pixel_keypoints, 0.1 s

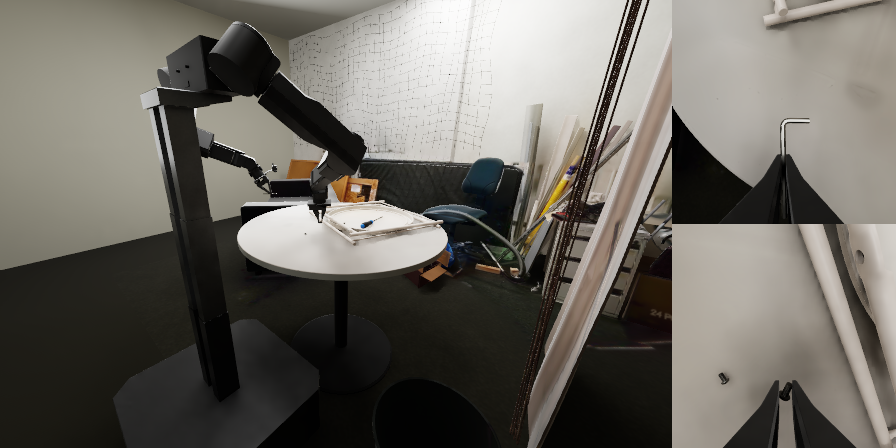R -71 -15 1163, 2 92 40, 100 -1 -1, 9. L -352 -172 1364, 48 79 37, 22 30 -93, 3. Camera 409, 0 -95 -31

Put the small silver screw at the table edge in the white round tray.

R492444507493479521497480519 L421423500434452504434451495
